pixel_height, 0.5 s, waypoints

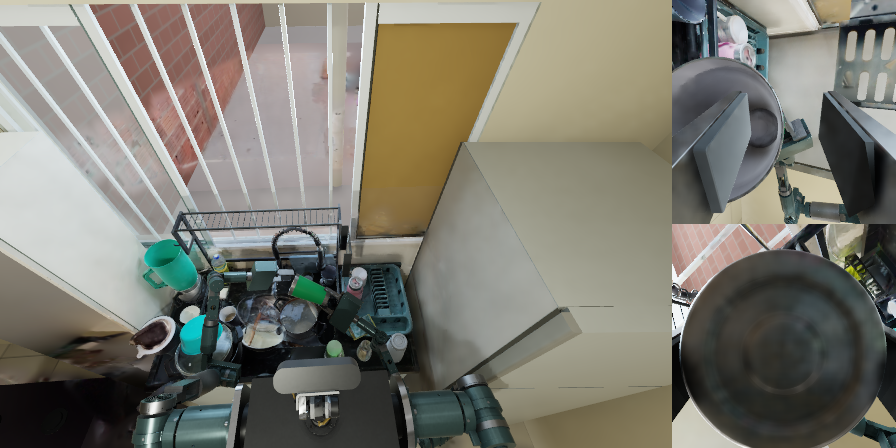R -44 1104 530, -83 -11 55, -40 81 -44, 73. L -186 1004 578, 87 41 28, 41 -91 5, 34. Camera 1544, 1 76 65, 100 -1 0

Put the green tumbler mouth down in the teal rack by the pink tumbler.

R326295462504498498459 L286272564500500500501
